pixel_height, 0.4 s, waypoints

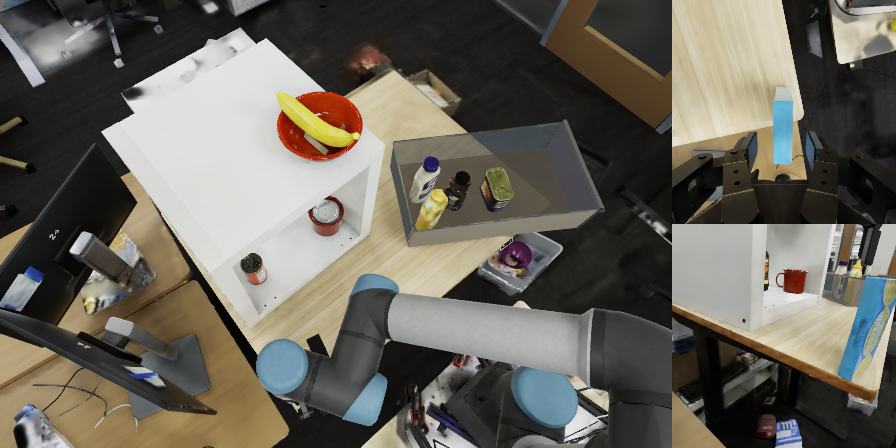R -83 947 104, -1 100 0, 44 0 -90, 44. Camera 1106, 0 89 45, 100 0 0

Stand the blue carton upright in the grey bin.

R298389122500501499499
